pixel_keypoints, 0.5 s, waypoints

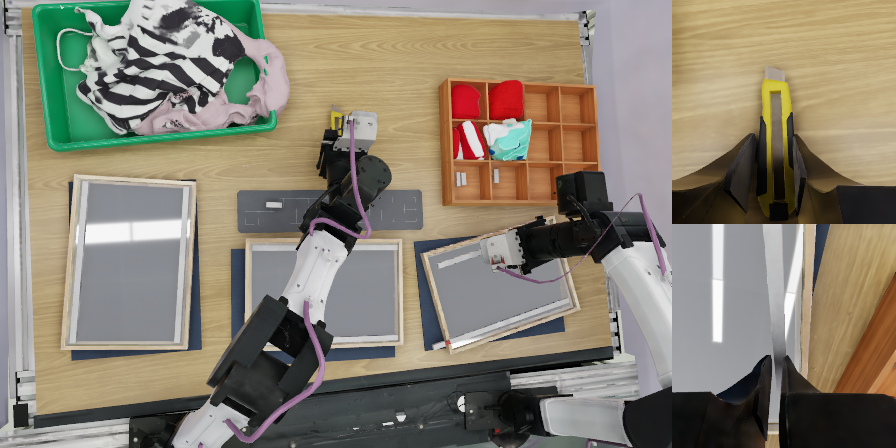R 328 38 887, -49 15 86, -27 -96 1, 9. L 2 -160 871, -5 -86 50, 99 4 16, 28. Camera 864, 18 -7 -98

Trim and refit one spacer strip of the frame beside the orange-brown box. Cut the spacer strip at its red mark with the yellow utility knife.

R729519494673539495670523495 L504453503516373501483371497
